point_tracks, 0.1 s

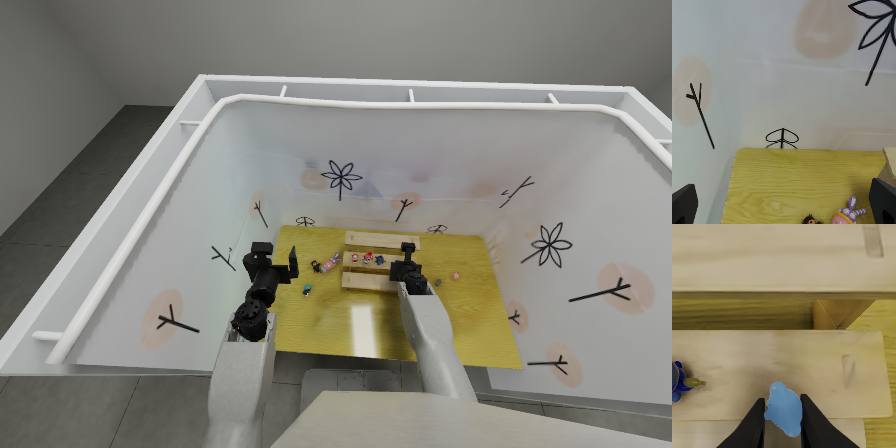R 243 154 893, 8 -14 99, 100 8 -6, 19. L -163 72 663, 5 -62 79, 100 3 -4, 89. Base. Head 0 58. Camera 988, -1 -54 -84
0: (407.5, 276.3, 0.774)
1: (395.2, 264.3, 0.894)
2: (405.6, 265.2, 0.891)
10: (265.4, 285.0, 0.568)
11: (296.9, 250.5, 0.660)
12: (258.3, 249.3, 0.665)
base: (0.000, 0.000, 0.000)
head: (0.000, 1.014)

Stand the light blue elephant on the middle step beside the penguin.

0: (400.7, 276.1, 0.776)
1: (390.2, 264.3, 0.896)
2: (399.1, 265.3, 0.893)
10: (265.4, 285.0, 0.568)
11: (297.0, 250.5, 0.660)
12: (258.2, 249.3, 0.665)
head: (0.000, 1.015)
